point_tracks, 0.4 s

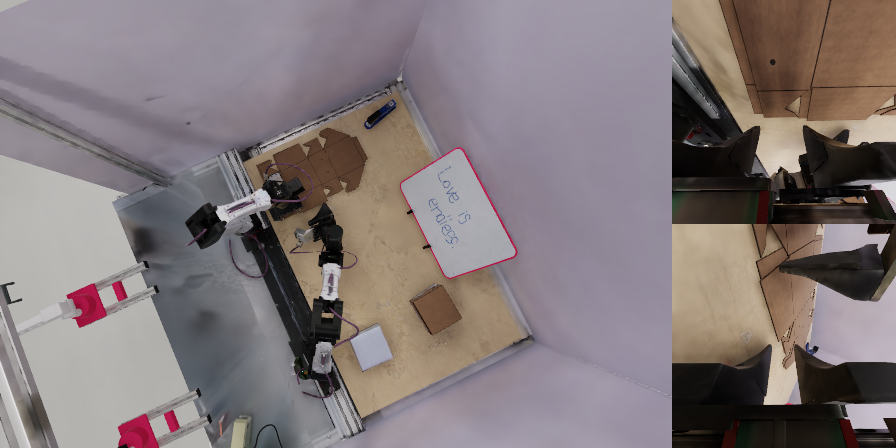R -48 -58 1466, -41 -73 54, -9 -56 -82, 36. L -182 -44 1463, 1 9 100, 90 -44 3, 70. Camera 1490, 0 -9 -100
0: (336.5, 231.9, 1.401)
1: (324.6, 213.3, 1.489)
2: (322.9, 204.9, 1.444)
10: (284.9, 208.7, 1.343)
11: (299.7, 207.6, 1.464)
12: (278.8, 217.7, 1.461)

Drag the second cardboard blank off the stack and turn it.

0: (336.1, 230.7, 1.404)
1: (324.2, 212.2, 1.492)
2: (322.6, 203.8, 1.447)
10: (283.9, 208.9, 1.357)
11: (298.8, 207.7, 1.478)
12: (278.3, 217.9, 1.475)
